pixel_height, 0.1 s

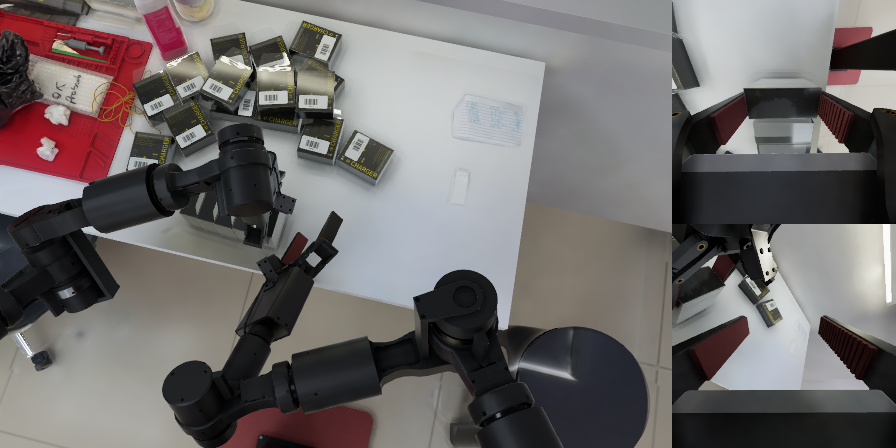R -29 940 257, 35 44 83, 61 -77 16, 84. L -124 1055 302, -1 100 0, -26 -1 -97, 73. Camera 1130, 0 96 27, 100 0 0

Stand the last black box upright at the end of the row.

R322227190500501500502 L265219072500500499495
